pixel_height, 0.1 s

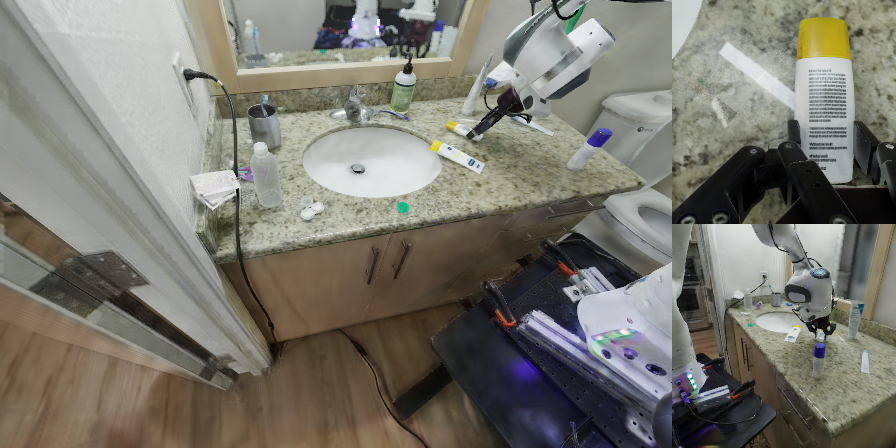R 456 477 772, -34 89 29, 65 0 76, 41. Camera 495, 2 78 63, 100 -3 0

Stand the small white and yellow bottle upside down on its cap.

R480126043498500500461
